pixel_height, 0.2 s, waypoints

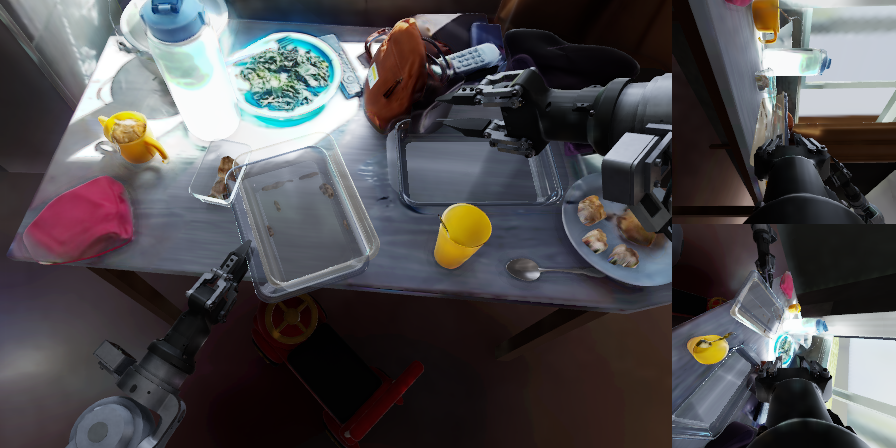R 133 405 358, -65 54 53, -42 -84 34, 33. L -138 601 260, 48 0 87, 0 -100 0, 26. Camera 697, -1 89 45, 100 1 0

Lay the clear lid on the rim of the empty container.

R448111292500500500501 L235259097
